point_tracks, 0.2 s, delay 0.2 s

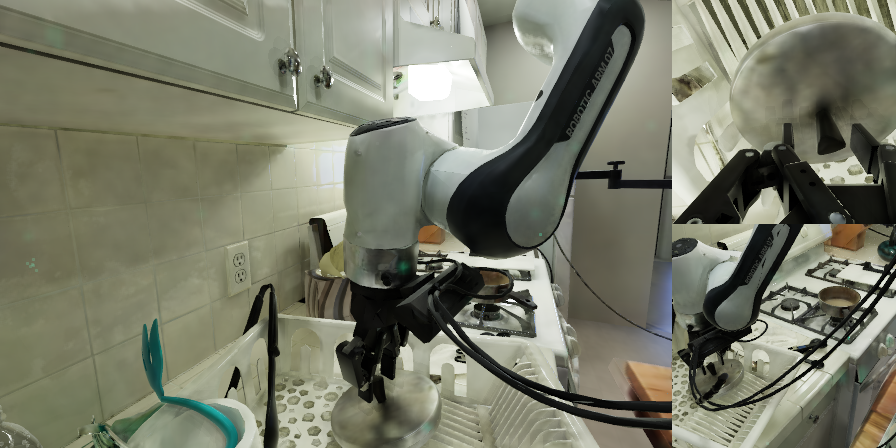R 57 218 451, 2 95 31, -67 24 -70, 50. Camera 373, -4 -99 -16
0: (378.8, 306.0, 0.414)
1: (391.0, 368.1, 0.475)
2: (361.5, 397.4, 0.426)

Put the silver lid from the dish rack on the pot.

0: (378.7, 307.8, 0.414)
1: (389.4, 369.9, 0.475)
2: (359.6, 399.0, 0.426)
